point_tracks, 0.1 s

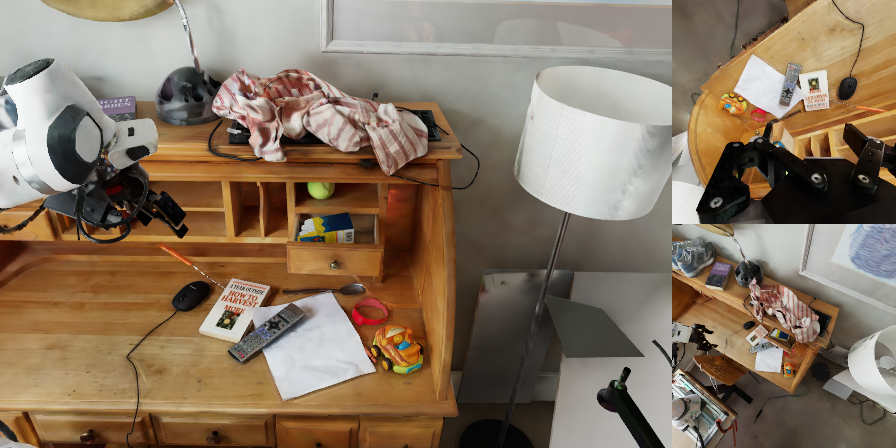R -295 7 994, 30 60 74, -82 -23 52, 88. Camera 983, 1 -81 -58
0: (126.9, 183.4, 0.905)
1: (188.0, 235.6, 0.966)
2: (146.2, 221.3, 1.022)

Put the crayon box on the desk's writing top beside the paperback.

0: (177.6, 180.6, 0.974)
1: (237.9, 225.9, 1.023)
2: (204.2, 211.6, 1.095)
